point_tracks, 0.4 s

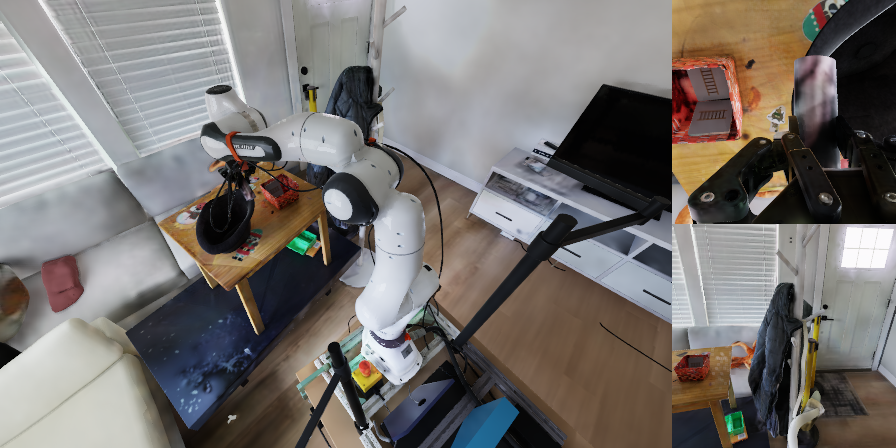R -346 -152 953, -11 61 79, -74 48 -47, 34. Camera 1330, 0 -68 -73
0: (236.5, 156.8, 0.858)
1: (249.5, 180.2, 0.965)
2: (236.1, 186.1, 0.940)

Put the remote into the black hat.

0: (222.6, 159.4, 0.815)
1: (231.0, 184.7, 0.915)
2: (226.5, 187.7, 0.903)
